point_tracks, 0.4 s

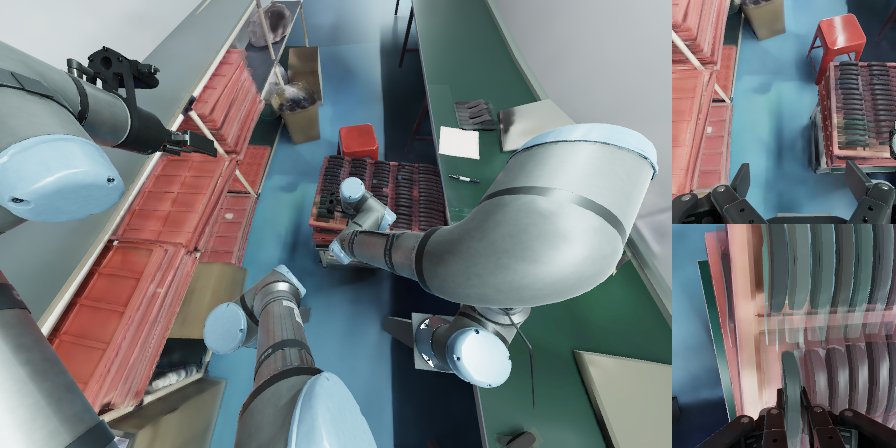R 72 -34 879, 8 23 97, 17 -96 21, 16. L -323 -167 450, 7 -8 99, 100 7 -7, 88. Camera 1009, -5 -40 -92
0: (351.7, 208.6, 0.762)
1: (351.1, 220.5, 0.875)
2: (352.3, 212.9, 0.882)
10: (143.1, 132.5, 0.330)
11: (219.9, 153.5, 0.446)
12: (176.4, 151.4, 0.453)

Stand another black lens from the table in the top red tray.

0: (352.0, 208.7, 0.770)
1: (351.1, 222.1, 0.881)
2: (352.9, 211.4, 0.892)
